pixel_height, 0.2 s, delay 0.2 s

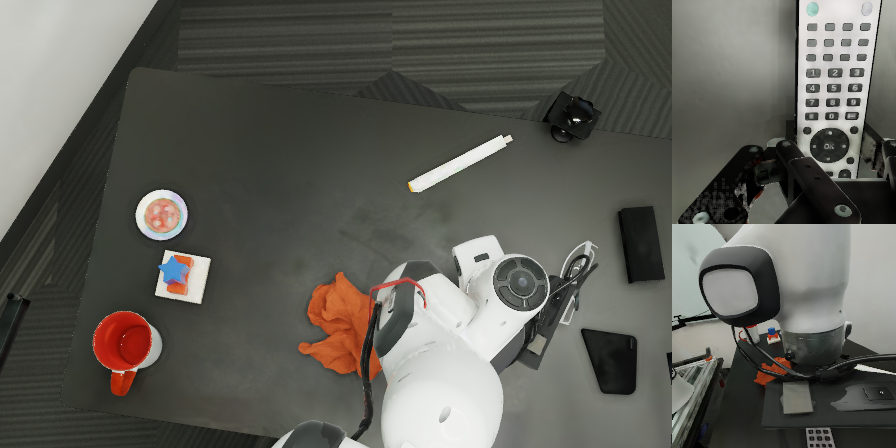R 224 1281 140, 0 100 1, -46 1 -89, 51. Camera 1308, 0 98 22, 100 0 0

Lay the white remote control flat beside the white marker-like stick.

R459239071500471501460
